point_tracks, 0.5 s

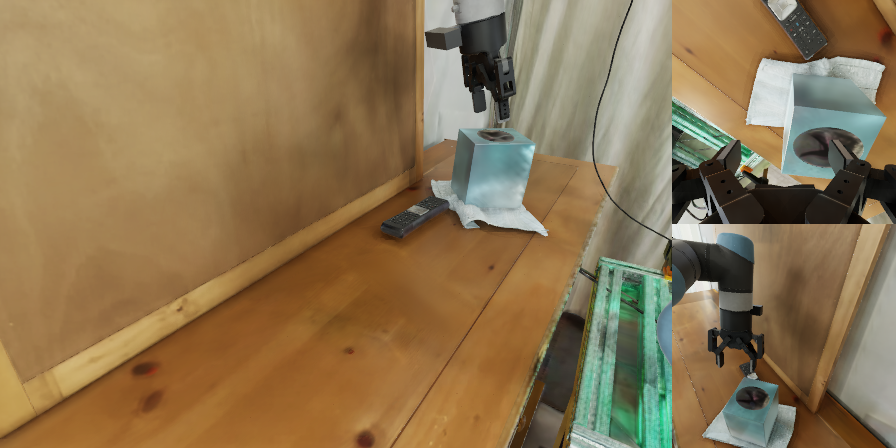R 273 -198 742, 28 85 45, -14 -43 89, 78. Camera 360, 0 -90 -44
0: (482.6, 40.7, 0.687)
1: (504.6, 117.4, 0.698)
2: (478.4, 106.6, 0.785)

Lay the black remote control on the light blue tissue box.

0: (444.0, 96.5, 0.726)
1: (464.0, 168.6, 0.742)
2: (426.2, 156.7, 0.820)
